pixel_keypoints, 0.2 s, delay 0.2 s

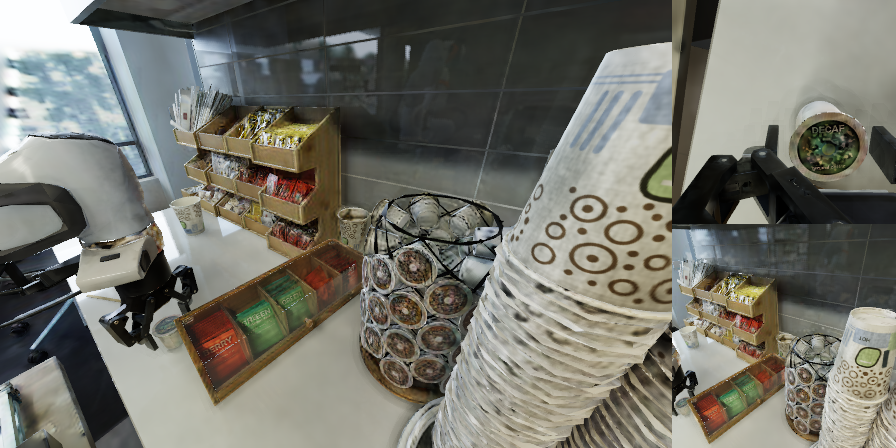R -308 196 457, 3 88 47, 36 -45 82, 68. Camera 414, -2 -88 -47

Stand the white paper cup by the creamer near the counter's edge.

R288510426286634407346571456
